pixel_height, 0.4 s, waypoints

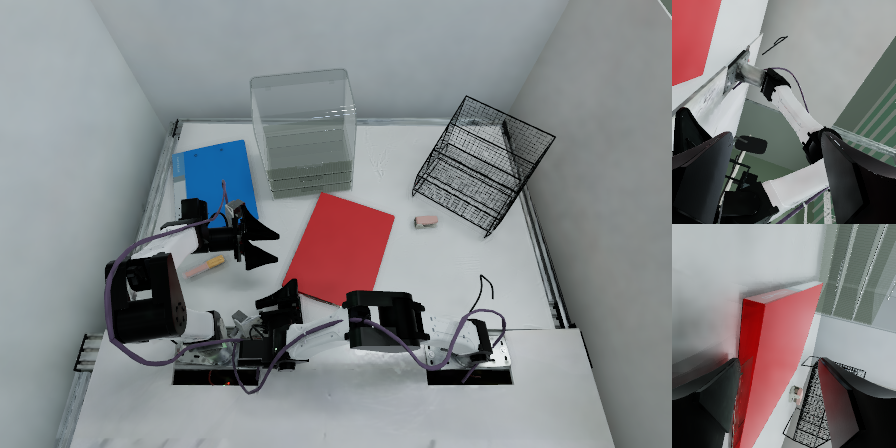R -110 921 303, -15 37 92, -6 -93 37, 62. L -149 795 375, 95 22 20, 14 -93 34, 71. Camera 965, 0 88 48, 100 0 0

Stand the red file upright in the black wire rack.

R291280043501500500501 L273246171500500500499
